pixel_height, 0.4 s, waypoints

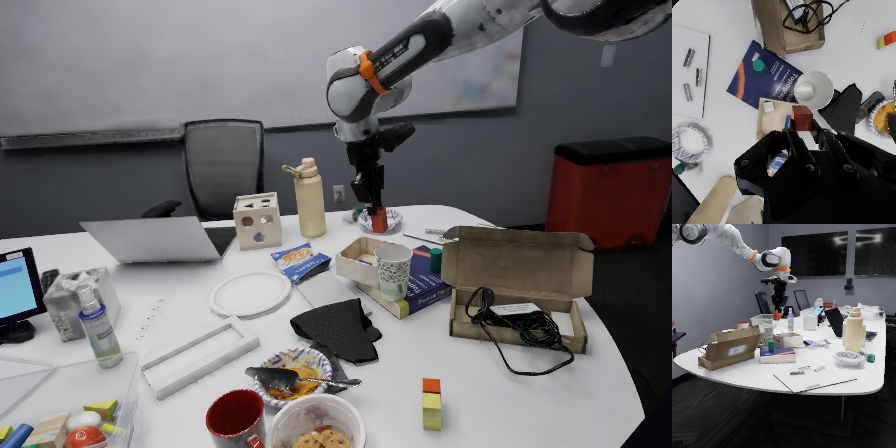R 62 365 881, 14 99 -4, -46 3 -89, 29. Camera 607, -3 41 91, 100 8 0

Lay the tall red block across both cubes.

R385225247488451462472
